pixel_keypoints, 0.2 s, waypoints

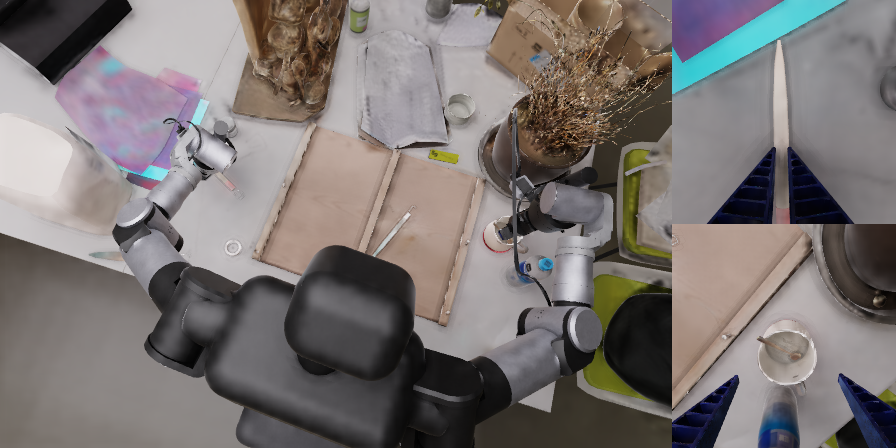R 473 1 1219, -8 9 99, 90 -41 11, 102. L -367 -166 1394, -25 2 97, 70 -69 19, 14. Camera 1318, 0 -26 -96

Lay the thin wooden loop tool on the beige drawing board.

R704494500659516500701486501 L377406492380412492375419494
